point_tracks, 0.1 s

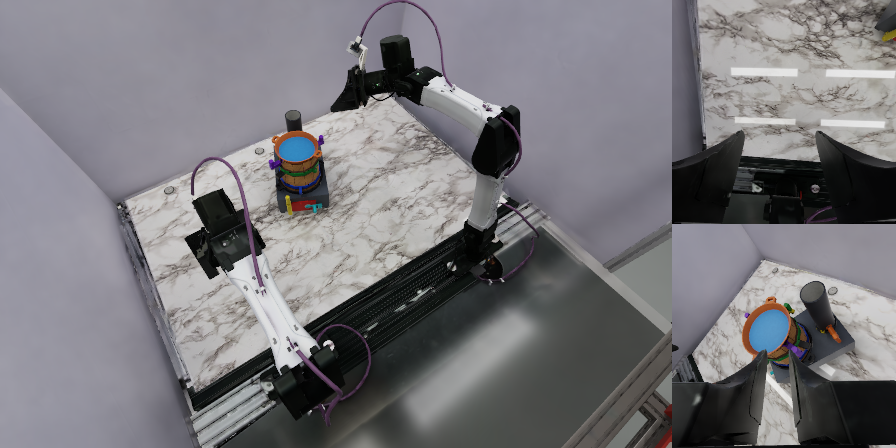R 1 -336 945, -96 6 28, 21 -52 83, 25. L -243 72 791, -39 3 92, 80 -48 36, 83. Camera 940, 0 -53 -85
0: (379.1, 96.2, 0.911)
1: (334.4, 105.0, 0.926)
2: (337.9, 101.4, 0.964)
10: (238.6, 258.4, 0.681)
11: (251.3, 243.9, 0.810)
12: (211.4, 266.6, 0.773)

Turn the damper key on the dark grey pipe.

0: (375.9, 94.6, 0.939)
1: (332.6, 103.0, 0.940)
2: (333.7, 97.0, 0.973)
10: (237.3, 257.0, 0.678)
11: (254.5, 243.3, 0.807)
12: (214.2, 265.7, 0.776)
